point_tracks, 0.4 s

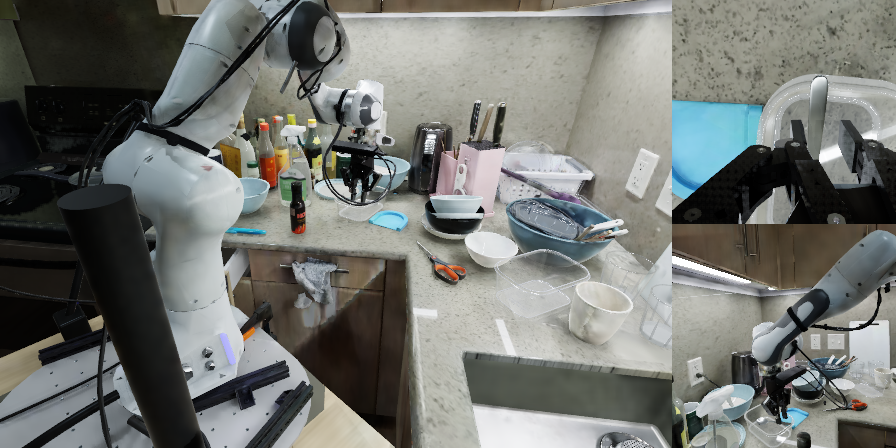R 71 -82 1156, -9 95 30, -87 -22 44, 31. Camera 544, 0 -88 -47
0: (362.3, 160.3, 1.120)
1: (365.5, 199.6, 1.145)
2: (351.0, 196.6, 1.167)

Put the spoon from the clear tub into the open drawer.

0: (362.1, 165.8, 1.129)
1: (360.5, 203.8, 1.160)
2: (354.9, 202.5, 1.169)
